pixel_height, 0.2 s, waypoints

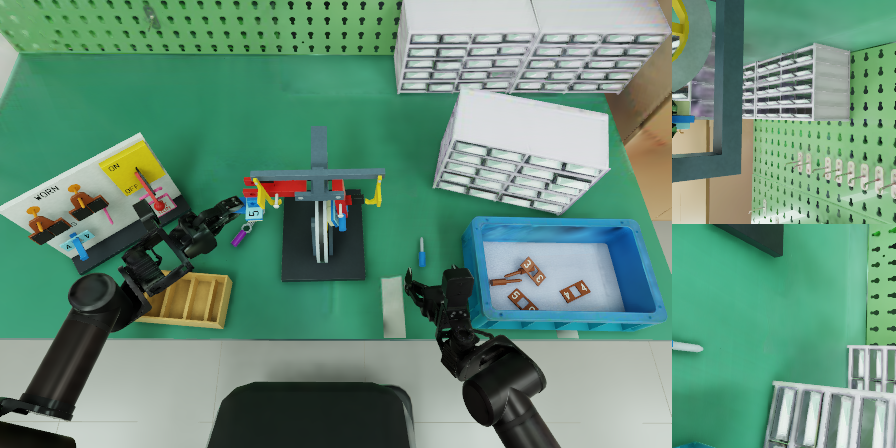R 208 894 313, -8 47 88, 100 1 8, 89. L -204 775 408, 74 1 67, 1 -100 0, 5. Camera 990, 0 90 43, 100 0 0

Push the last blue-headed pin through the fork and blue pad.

R434270091500504499501 L236203225500500500495
